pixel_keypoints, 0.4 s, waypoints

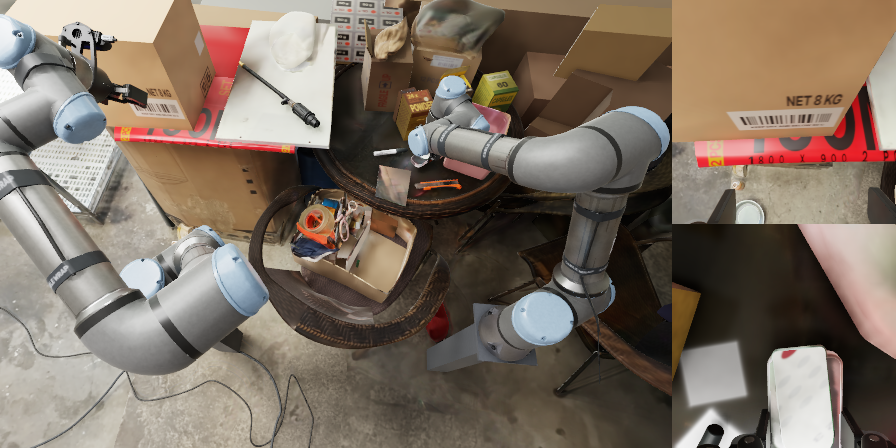R 318 -245 1293, -2 45 89, 59 73 -35, 49. L -488 -283 846, 1 -4 100, 99 10 -1, 88. Camera 1081, 2 -44 -90

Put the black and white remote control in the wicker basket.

R595370514584398509590407518
